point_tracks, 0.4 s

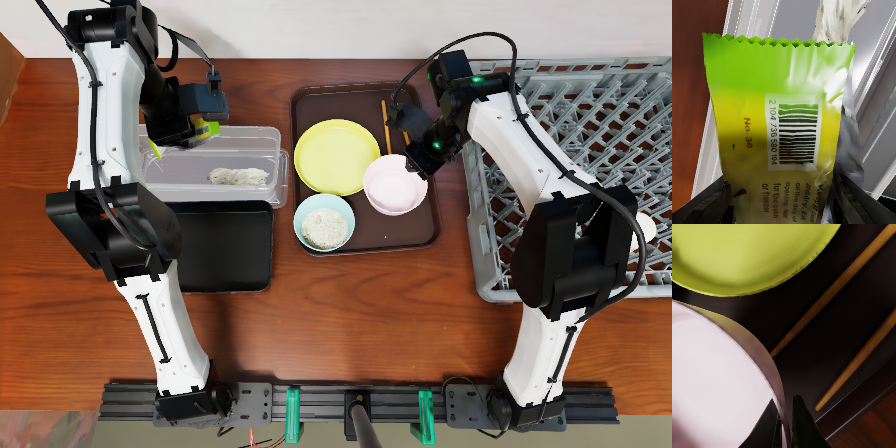R 146 -110 772, -28 27 92, 68 -62 38, 4. L -273 -161 727, 3 27 96, 30 92 -27, 42. Camera 792, 0 -33 -94
0: (445.4, 137.4, 0.662)
1: (408.5, 170.1, 0.768)
2: (416.2, 162.8, 0.777)
10: (153.8, 96.6, 0.611)
11: (188.0, 149.7, 0.719)
12: (181.3, 120.5, 0.735)

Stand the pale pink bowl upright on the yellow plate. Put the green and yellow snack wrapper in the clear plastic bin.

0: (412.9, 117.5, 0.673)
1: (382.2, 145.3, 0.784)
2: (390.5, 141.6, 0.790)
10: (122.7, 100.0, 0.605)
11: (155.3, 142.1, 0.718)
12: (156.3, 131.9, 0.723)
